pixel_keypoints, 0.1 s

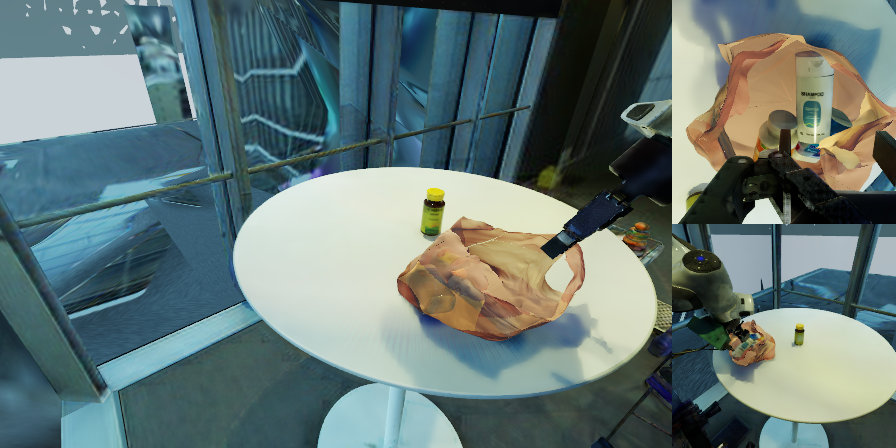R 311 34 457, -50 70 52, -69 4 -73, 63. Camera 404, -2 -88 -48

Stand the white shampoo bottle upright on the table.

R805458502723544500715555504
